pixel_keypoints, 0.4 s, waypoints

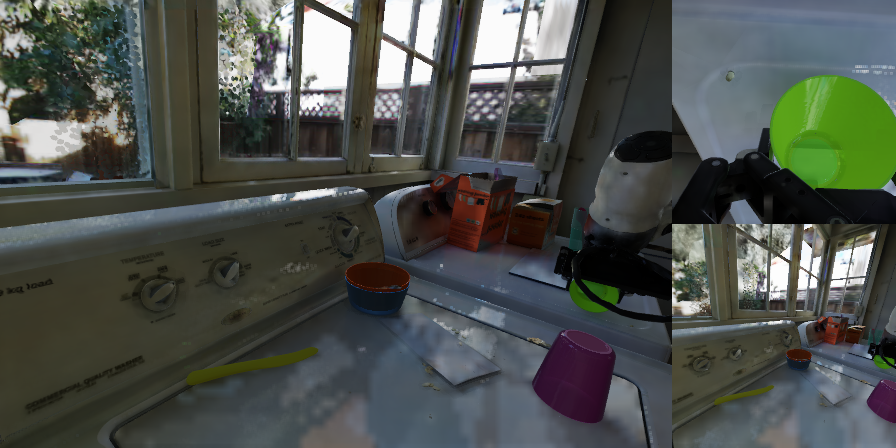R 522 139 663, 28 72 64, -79 -21 58, 73. Camera 306, 7 -96 -26

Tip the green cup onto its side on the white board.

R770552496773610521741597487
